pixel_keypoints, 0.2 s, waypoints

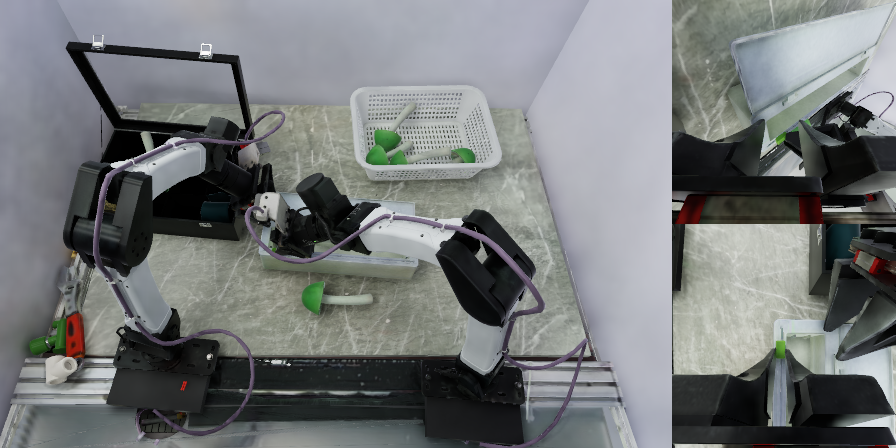R -119 50 936, -82 22 54, 6 -89 46, 12. L -138 -16 970, 65 38 66, 76 -28 -58, 43. Camera 939, 2 -50 -87

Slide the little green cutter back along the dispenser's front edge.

R481517502435538504437525497 L393456511447485513425497514
